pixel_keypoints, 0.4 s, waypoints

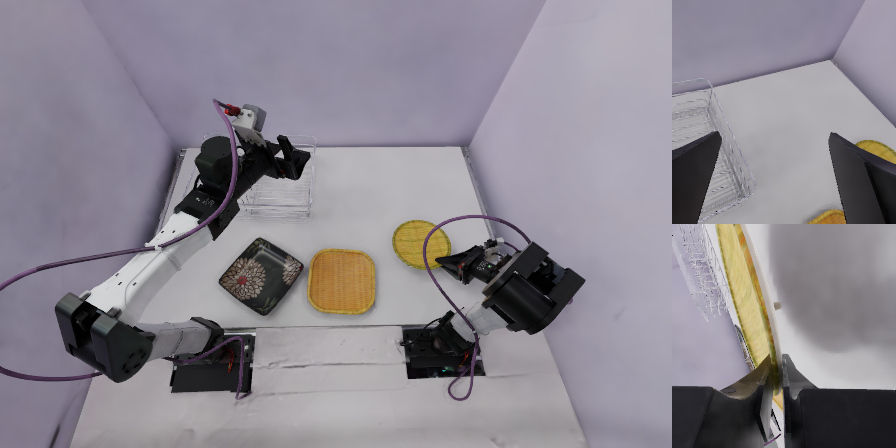R 318 110 868, -56 -35 75, 30 76 57, 6. L -107 -174 677, 53 -69 49, 83 31 -47, 88. Camera 852, 2 -52 -85

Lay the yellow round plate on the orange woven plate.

R603574451560560440563565436
